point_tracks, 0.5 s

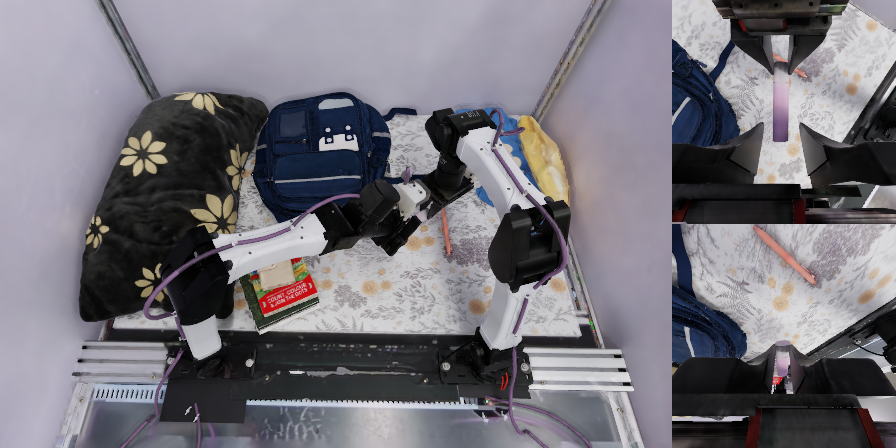R 216 -32 933, 6 50 86, 56 70 -44, 23. L 137 14 907, 67 -6 74, 56 71 -44, 56. Camera 946, -2 -51 -86
0: (437.2, 179.1, 0.829)
1: (423.3, 203.7, 0.943)
2: (435.5, 216.3, 0.924)
10: (364.3, 234.8, 0.818)
11: (407.7, 242.7, 0.891)
12: (386.6, 218.5, 0.924)

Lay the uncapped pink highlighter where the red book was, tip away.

0: (437.3, 179.2, 0.829)
1: (426.6, 207.1, 0.937)
2: (432.3, 213.0, 0.929)
10: (365.0, 233.1, 0.816)
11: (401.8, 232.0, 0.899)
12: (396.4, 225.5, 0.907)
